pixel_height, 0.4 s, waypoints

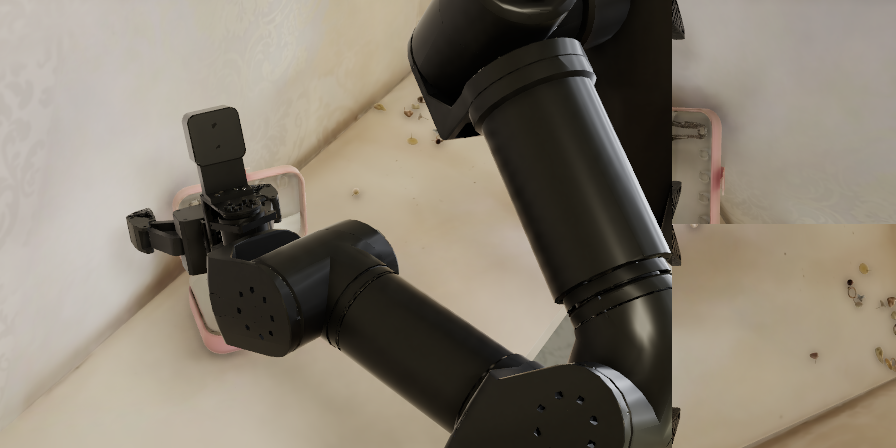R 354 872 1215, -37 84 40, 75 1 66, 92. L -154 755 942, -32 40 86, 94 0 35, 92. Camera 964, 0 64 77, 100 0 0

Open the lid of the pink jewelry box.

L198216168517497507500
